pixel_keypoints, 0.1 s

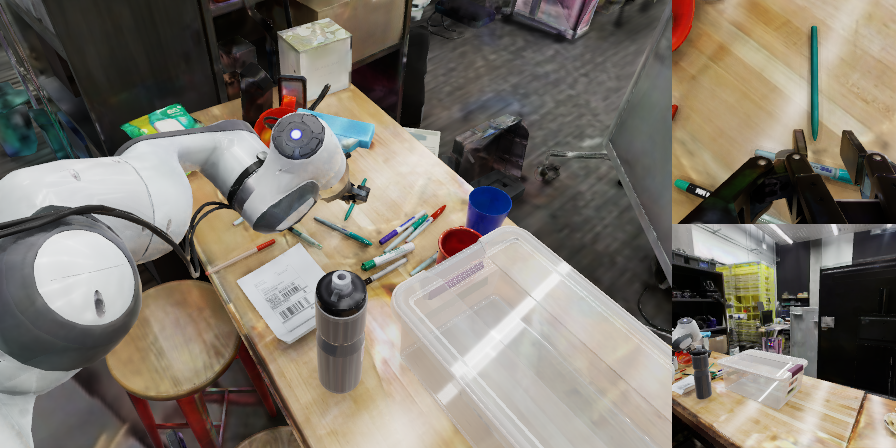R 8 -55 985, 17 17 97, 94 27 -21, 32. Camera 772, 0 -68 -73

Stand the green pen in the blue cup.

R502443568500459560526469558
